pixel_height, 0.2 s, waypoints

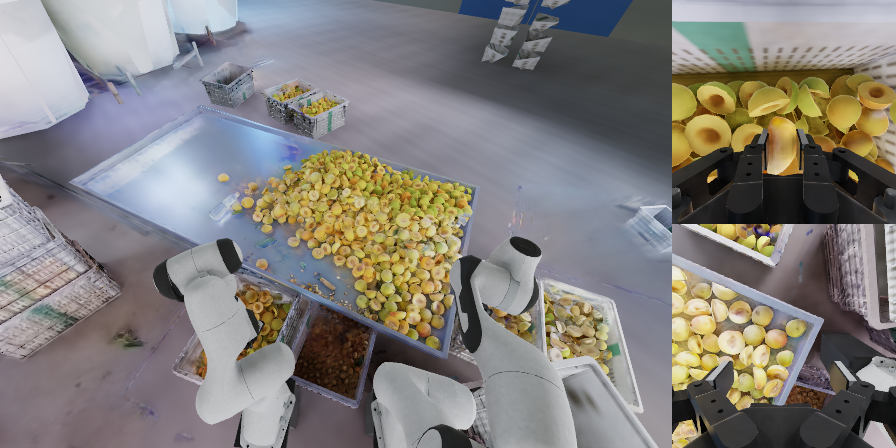R 455 828 363, -1 100 0, -5 0 -100, 85. L -357 1288 370, 8 99 -15, -36 -11 -93, 24. Camera 1545, 2 76 64, 100 -2 0

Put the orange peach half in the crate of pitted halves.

R468304717 L254344213502501499501
